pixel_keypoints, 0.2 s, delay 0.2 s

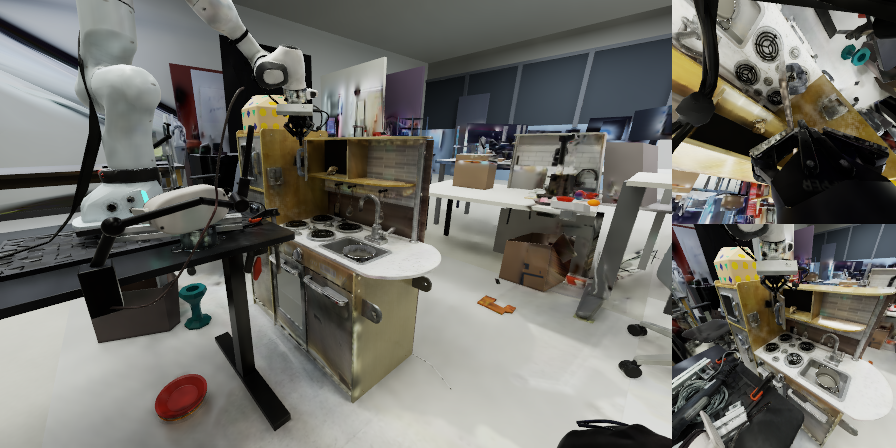R -149 -345 1148, 2 76 65, -100 -2 5, 1. Camera 404, 0 -96 -29

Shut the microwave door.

R478339517484381517482381518
